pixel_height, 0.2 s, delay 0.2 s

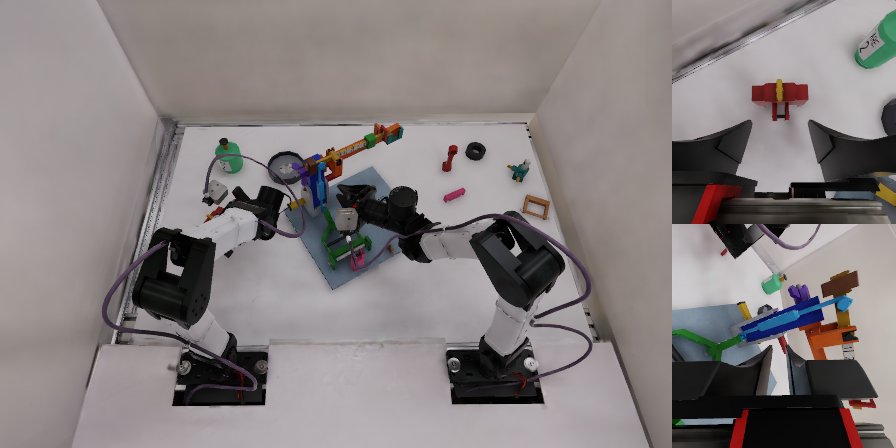R 1 795 548, -89 11 45, 13 -87 48, 20. L -287 880 498, -74 52 42, 49 0 87, 93. Camera 950, -1 87 50, 100 1 0

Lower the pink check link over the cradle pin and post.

R340193154500500500499 L225224086503498502501
